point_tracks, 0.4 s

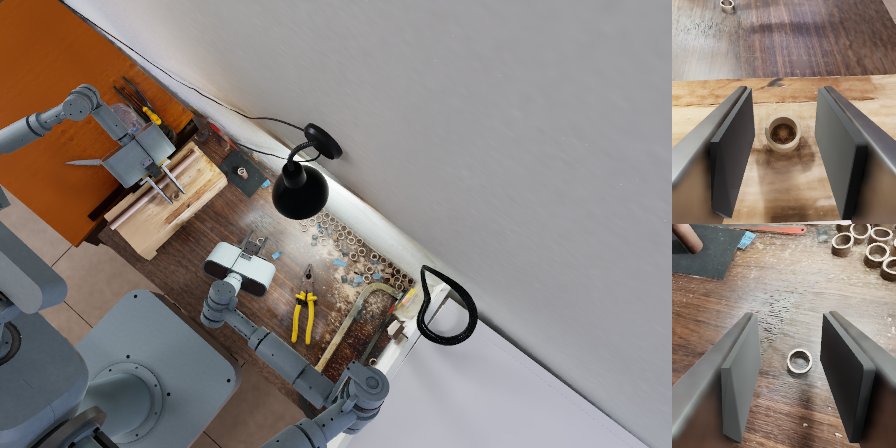R -207 42 1327, 17 -50 85, 90 43 7, 33. L -420 -77 1316, 48 70 53, -71 66 -24, 33. Camera 1382, 2 -21 -98
0: (242.1, 266.1, 1.225)
1: (247.7, 235.7, 1.325)
2: (266.3, 244.3, 1.329)
10: (142.6, 158.7, 1.252)
11: (166.0, 200.9, 1.310)
12: (182.1, 187.6, 1.322)

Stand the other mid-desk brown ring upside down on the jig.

0: (240.0, 268.6, 1.238)
1: (248.2, 236.7, 1.335)
2: (267.0, 244.1, 1.334)
10: (142.6, 158.3, 1.252)
11: (166.0, 200.6, 1.308)
12: (182.2, 187.2, 1.321)
